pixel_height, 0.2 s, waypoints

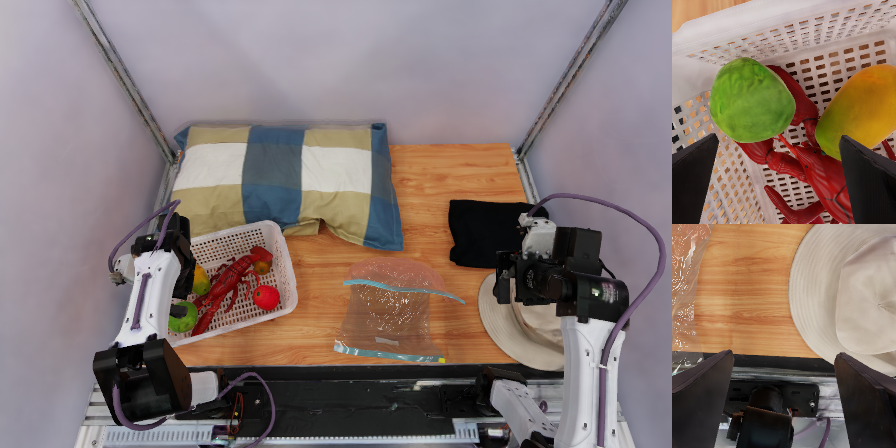R 362 747 277, -3 85 52, 100 0 5, 74. L -373 859 300, -49 87 -7, -5 5 100, 84. Camera 985, -1 87 50, 100 1 0

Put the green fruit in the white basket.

R515289237500500500501 L179298158494515501501
